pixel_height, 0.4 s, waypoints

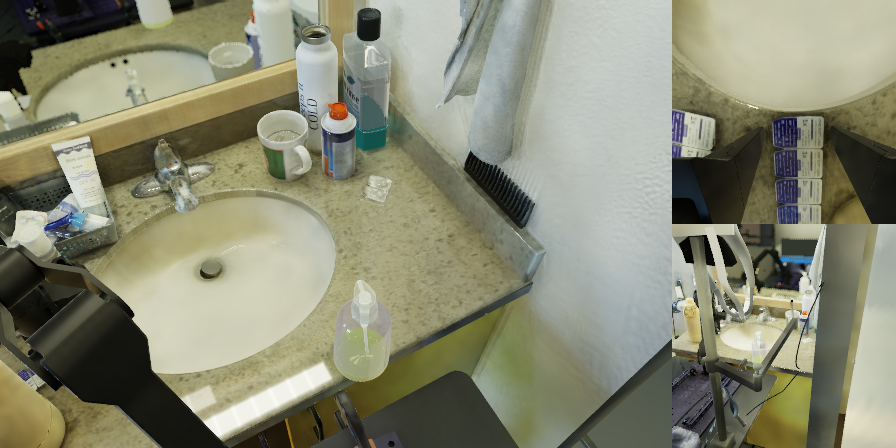R -393 707 358, 13 98 12, 68 0 -73, 58. Camera 725, -1 77 64, 100 1 0

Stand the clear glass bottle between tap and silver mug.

R091333056504488506501
